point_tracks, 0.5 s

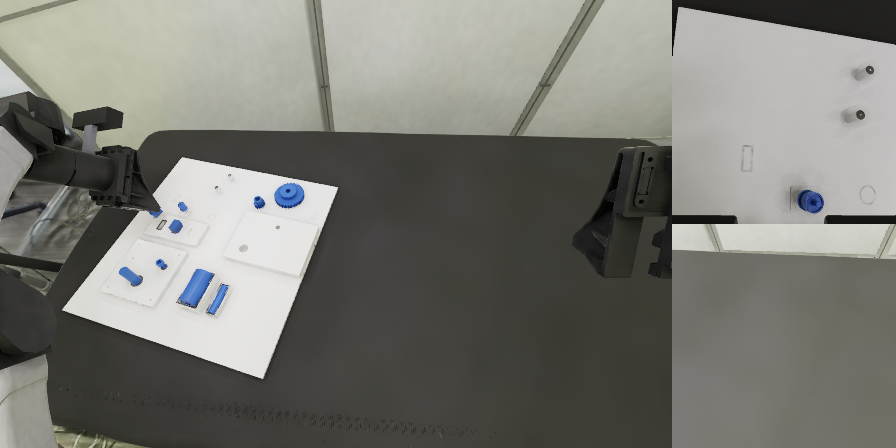R 278 19 317, 6 -26 96, 100 -1 -7, 73. L -348 -30 619, 42 9 90, 91 3 -42, 7. Camera 526, -6 -57 -82
0: (775.8, 304.1, 0.201)
1: (572.6, 243.7, 0.320)
2: (674.7, 242.8, 0.314)
10: (80.4, 198.2, 0.510)
11: (156.6, 208.3, 0.613)
12: (147.0, 208.2, 0.624)

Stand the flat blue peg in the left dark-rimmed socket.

0: (775.8, 303.9, 0.201)
1: (572.5, 243.7, 0.320)
2: (674.7, 242.9, 0.314)
10: (79.8, 209.6, 0.515)
11: (155.0, 217.3, 0.618)
12: (148.1, 217.2, 0.627)
